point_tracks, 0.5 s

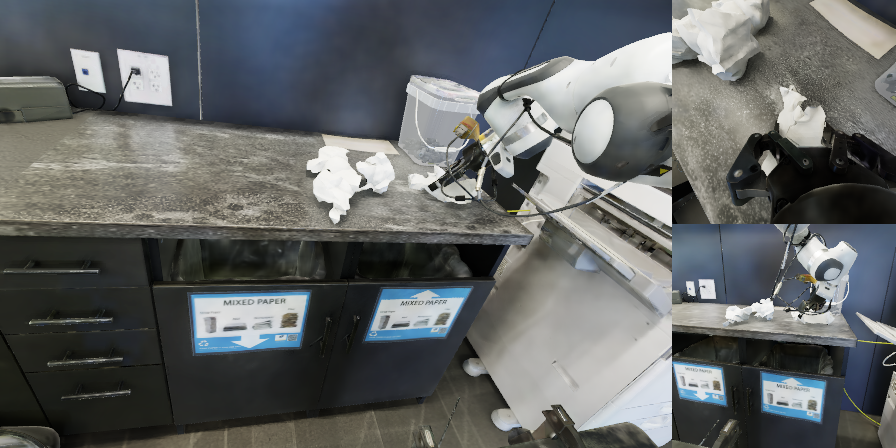R 285 -117 980, -65 44 62, 47 -42 78, 70. Camera 408, 17 -83 -54
0: (471.6, 160.8, 0.905)
1: (430.5, 188.9, 0.945)
2: (438.0, 178.9, 1.015)

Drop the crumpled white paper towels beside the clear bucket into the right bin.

0: (475.0, 155.2, 0.894)
1: (435.0, 181.7, 0.948)
2: (438.9, 176.3, 0.987)
